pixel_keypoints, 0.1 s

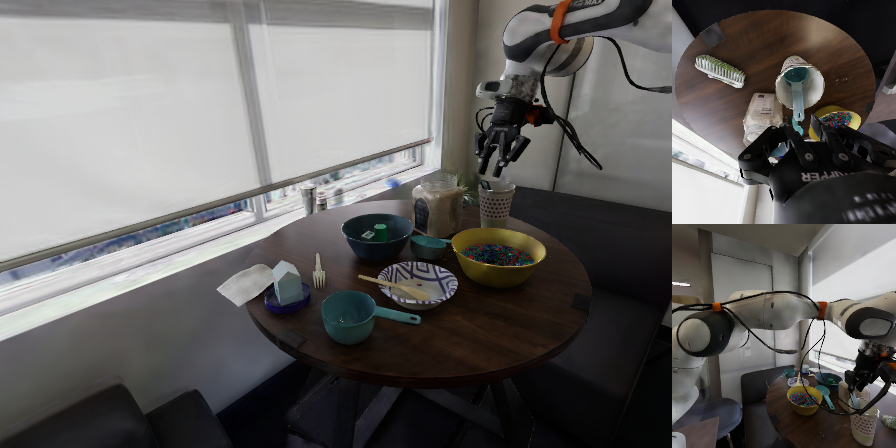R 381 -131 855, -26 95 19, 49 29 -82, 39. Camera 406, -7 -92 -39

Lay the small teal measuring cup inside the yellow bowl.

R668358502643427502660433510
